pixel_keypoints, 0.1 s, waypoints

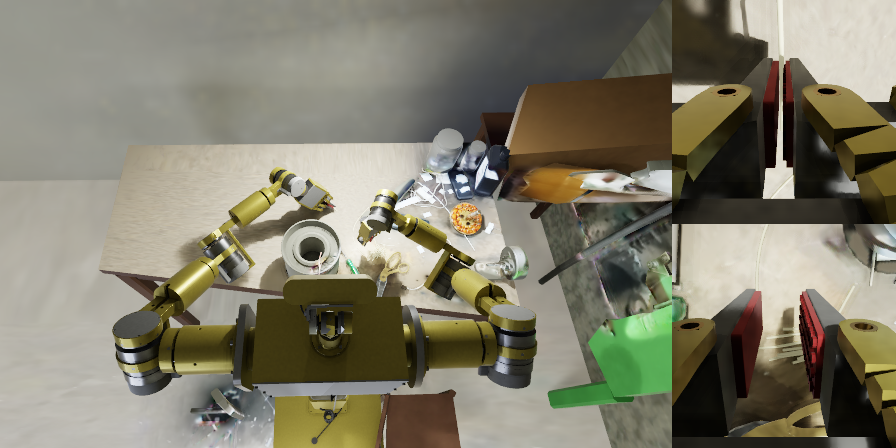R 113 60 1433, -9 39 92, 78 -54 31, 19. L -19 -74 1549, 48 22 85, 68 -71 -20, 2. Camera 1372, 2 -47 -88

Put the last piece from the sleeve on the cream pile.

R536506500526530499536519501 L479457496498466495492476497
